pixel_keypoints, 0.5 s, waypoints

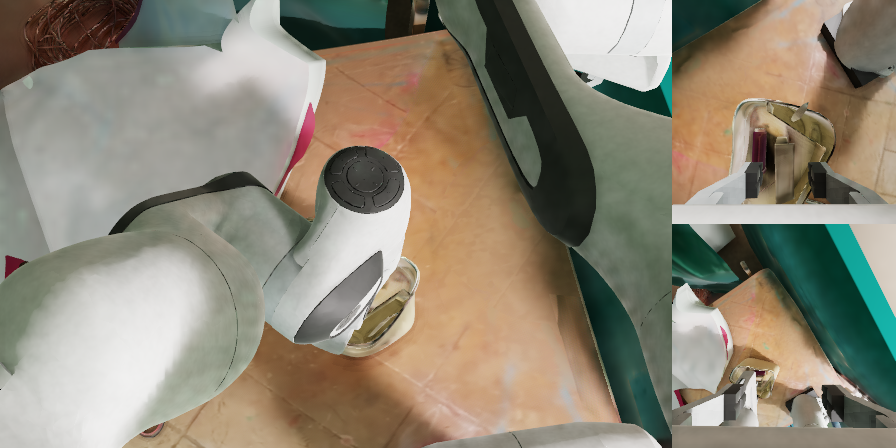R 189 -144 742, -3 45 89, 93 34 -14, 64. L 24 67 929, 0 37 93, -36 86 -35, 39. Camera 1053, 0 -37 -93

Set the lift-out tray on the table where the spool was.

R737139500654250500744294500 L521550546511634541528564541
